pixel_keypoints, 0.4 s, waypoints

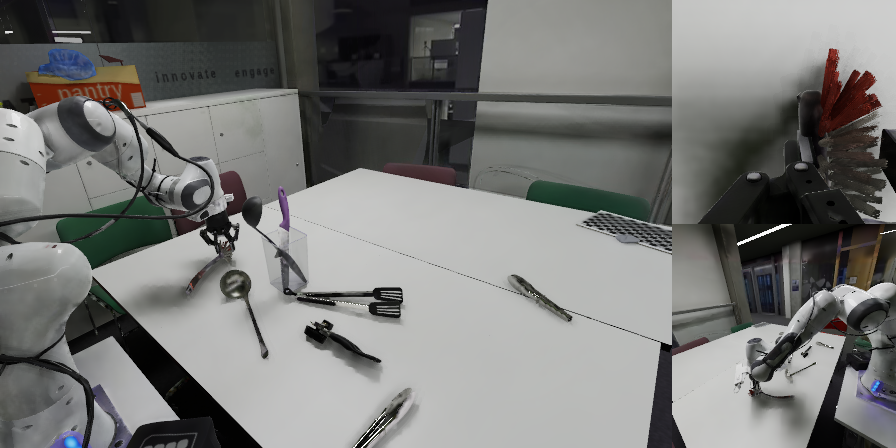R -388 90 1282, 8 84 54, 98 -17 13, 40. Camera 643, -5 -91 -42

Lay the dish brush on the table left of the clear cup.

R383495505389539507395538503
